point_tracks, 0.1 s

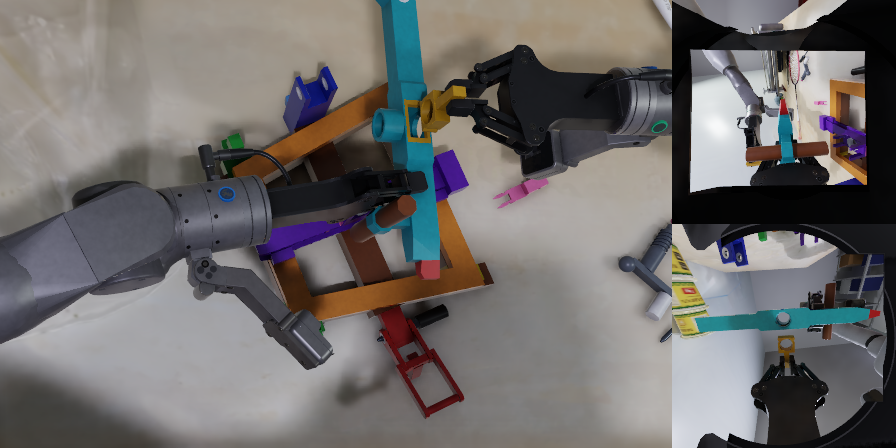R 100 -104 646, -98 0 -19, 5 97 -25, 9. L 64 -32 697, 91 -16 39, -35 23 91, 22. Camera 848, 18 -23 -96
0: (590.7, 102.4, 0.669)
1: (455.6, 82.0, 0.650)
2: (458.6, 114.3, 0.643)
10: (282.3, 207.8, 0.649)
11: (397.9, 193.9, 0.716)
12: (418.5, 181.1, 0.678)

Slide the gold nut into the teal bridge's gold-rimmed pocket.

0: (583.3, 101.6, 0.675)
1: (450.1, 89.3, 0.654)
2: (452.5, 111.9, 0.649)
10: (282.4, 207.9, 0.649)
11: (400.7, 192.3, 0.710)
12: (415.7, 183.0, 0.683)
